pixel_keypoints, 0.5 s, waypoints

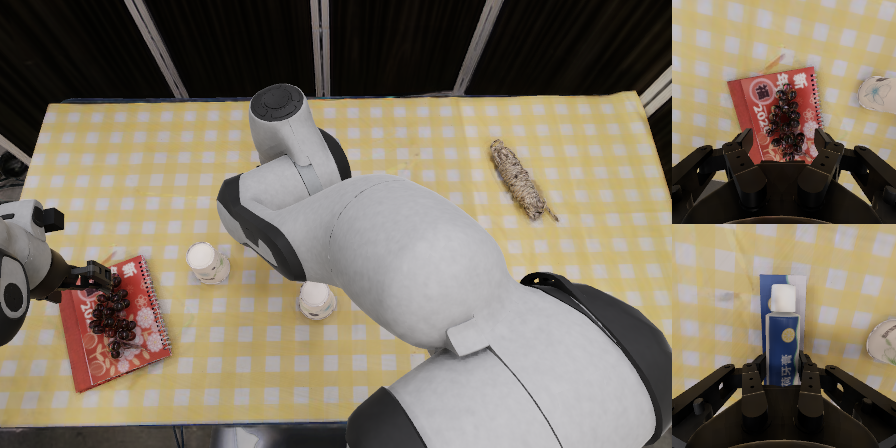R -73 -33 871, 1 38 93, 15 92 -37, 33. L -429 113 748, 1 37 93, 98 -20 7, 74. Camera 864, -1 -37 -93

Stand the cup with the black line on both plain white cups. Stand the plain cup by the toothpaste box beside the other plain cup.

R456425478459443486465497475 L248541517311576509260573520
